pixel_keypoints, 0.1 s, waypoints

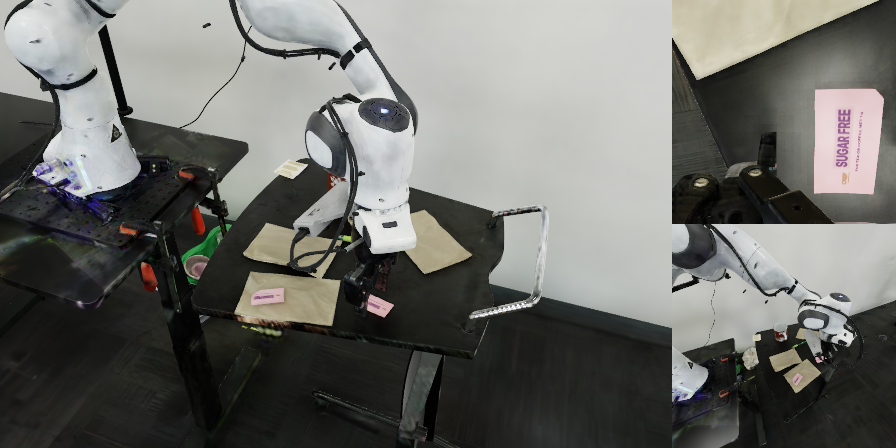R 59 125 937, -1 79 61, 53 -51 67, 66. Camera 705, 0 -78 -63

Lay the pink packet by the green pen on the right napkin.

R541537506526639510549595505
